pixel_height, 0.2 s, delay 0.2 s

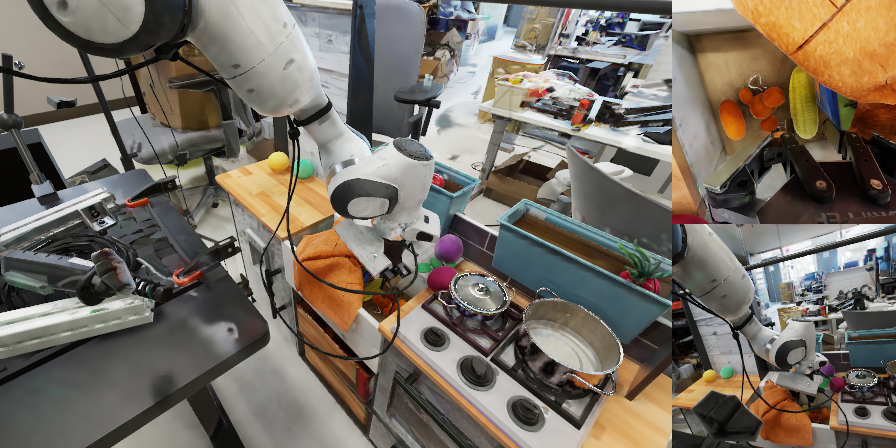R 101 566 545, -7 99 12, -56 -14 82, 42. Camera 633, 0 60 80, 100 -1 0

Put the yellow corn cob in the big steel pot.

R379284043500500500499
